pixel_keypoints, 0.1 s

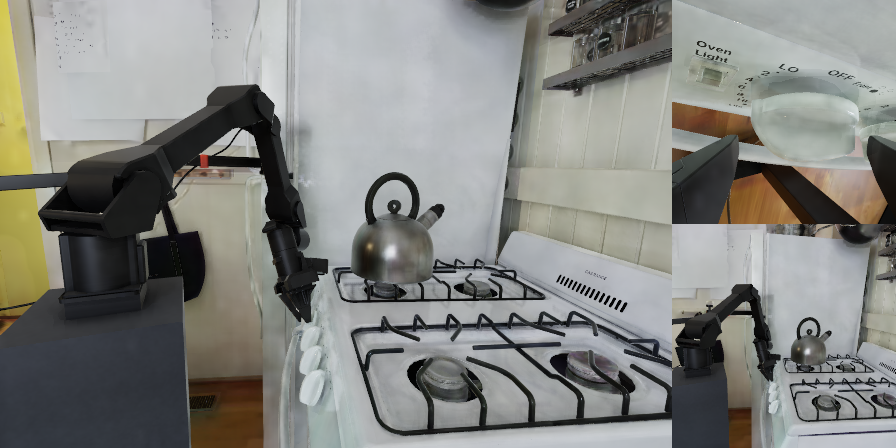R -70 196 700, 29 94 -15, 31 -25 -92, 64. Camera 266, 3 -99 -17

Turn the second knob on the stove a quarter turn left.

R444548492455630495464629486
